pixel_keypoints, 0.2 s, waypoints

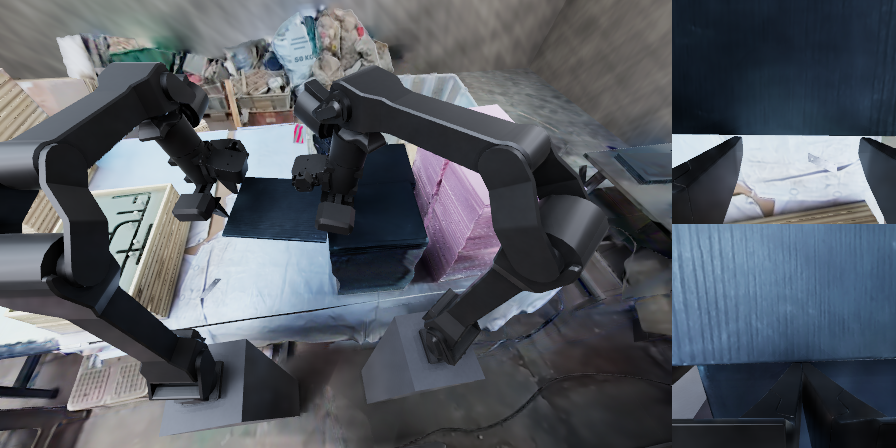R -2 -31 523, -15 53 84, 12 -83 55, 0. L -225 -48 542, 17 56 81, -9 83 -55, 59. Camera 766, 0 -59 -81

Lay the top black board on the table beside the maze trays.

R499417494488485495489474495 L354400508383490502398443508
